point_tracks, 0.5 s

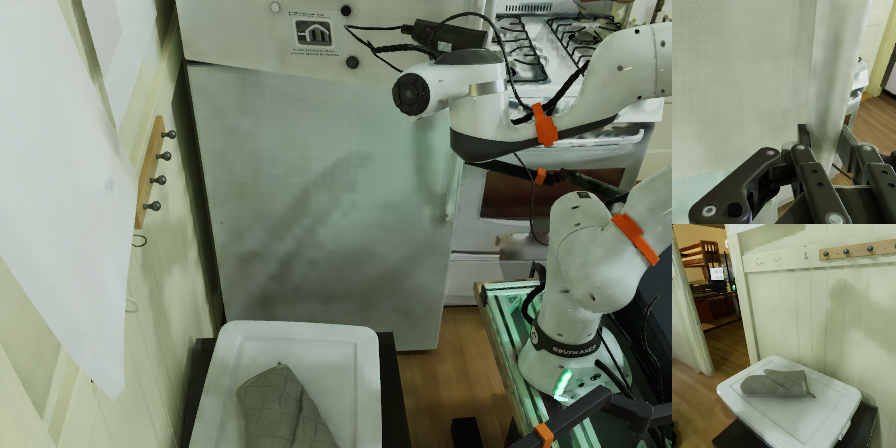R 267 -306 1358, 43 -29 86, 89 29 -35, 28. Camera 1460, 0 -76 -65
0: (450.4, 79.7, 1.255)
1: (455.9, 71.0, 1.366)
2: (478.5, 76.1, 1.349)

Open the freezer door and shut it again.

0: (465.0, 64.8, 1.298)
1: (468.1, 58.0, 1.408)
2: (477.5, 59.4, 1.403)
